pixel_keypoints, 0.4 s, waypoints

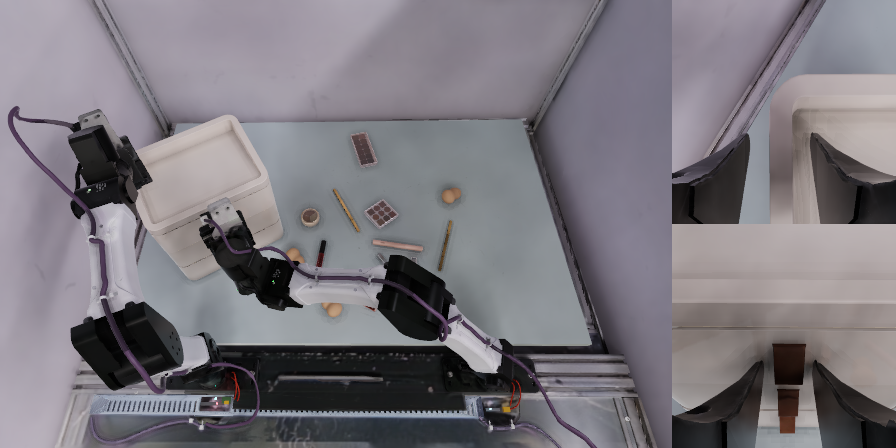R -249 0 883, -50 -70 51, 86 -44 25, 36. L -447 -103 865, -42 -37 83, 87 -44 24, 44. Camera 949, -2 -51 -86

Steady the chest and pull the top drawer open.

R407561499375507500396493498 L291453499304420498279436500
